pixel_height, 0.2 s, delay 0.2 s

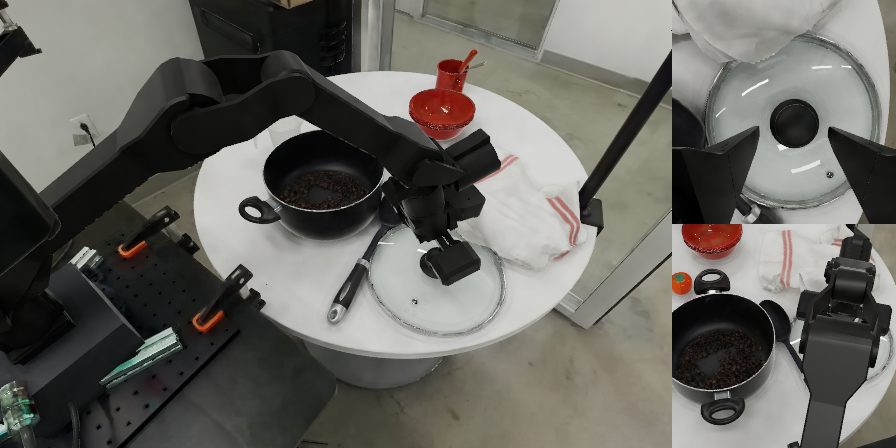R 148 522 378, 30 95 11, 34 0 -94, 63. Camera 599, -3 76 64, 100 4 0

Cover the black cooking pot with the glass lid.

R436253067500500500501
